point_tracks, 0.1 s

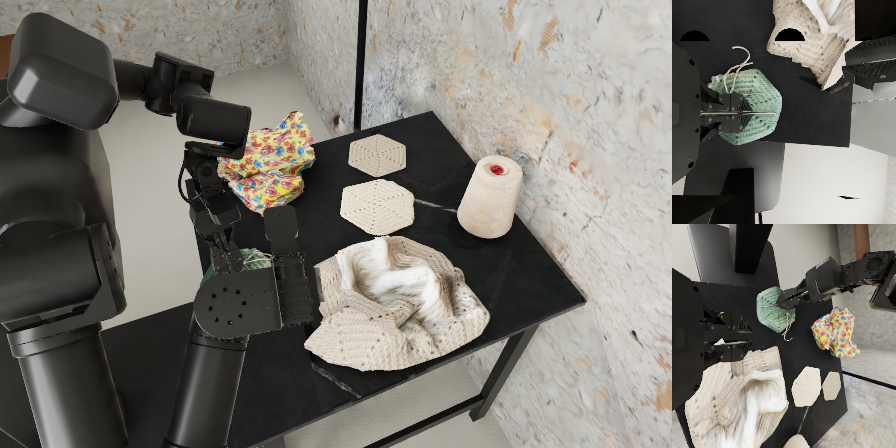R -76 124 938, -10 16 98, 98 -14 12, 19. L -222 107 1087, 18 86 48, -88 36 -31, 4. Camera 924, 0 -65 -76
0: (296.2, 289.2, 0.820)
1: (284.2, 293.0, 0.936)
2: (305.1, 289.6, 0.940)
10: (215.9, 225.8, 1.029)
11: (226.8, 276.1, 1.084)
12: (237.5, 271.7, 1.091)

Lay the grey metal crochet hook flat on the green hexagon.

0: (296.2, 289.0, 0.820)
1: (283.9, 293.0, 0.936)
2: (305.5, 289.5, 0.940)
10: (216.0, 231.0, 1.028)
11: (228.6, 280.2, 1.084)
12: (237.3, 276.3, 1.091)
